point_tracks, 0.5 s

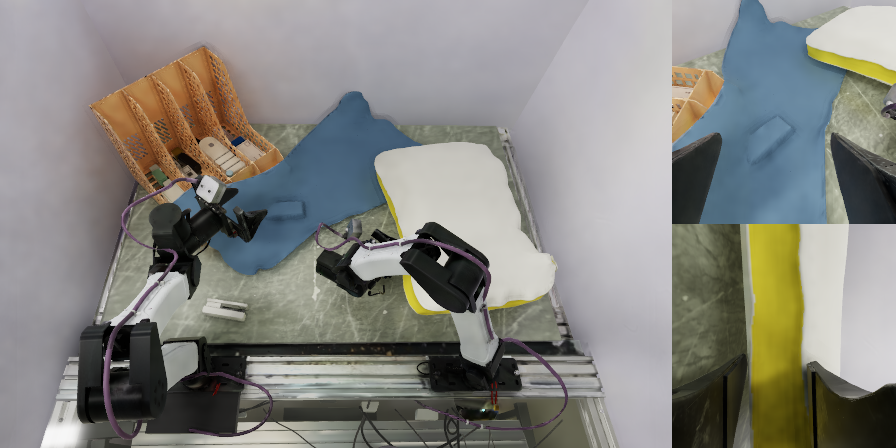R 175 65 1013, 58 -50 64, 32 -59 -74, 46. L -197 -50 905, 63 -64 44, 78 52 -35, 91. Camera 963, 4 -52 -85
0: (381.8, 278.4, 0.936)
1: (400.5, 257.1, 1.038)
2: (412.4, 242.8, 0.989)
10: (205.9, 237.1, 0.852)
11: (265.2, 214.3, 0.885)
12: (230.1, 189.5, 0.925)

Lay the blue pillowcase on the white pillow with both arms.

0: (382.0, 278.0, 0.936)
1: (403.6, 252.6, 1.024)
2: (409.7, 245.3, 0.998)
10: (177.7, 268.2, 0.846)
11: (233.1, 234.1, 0.885)
12: (202.9, 230.9, 0.953)
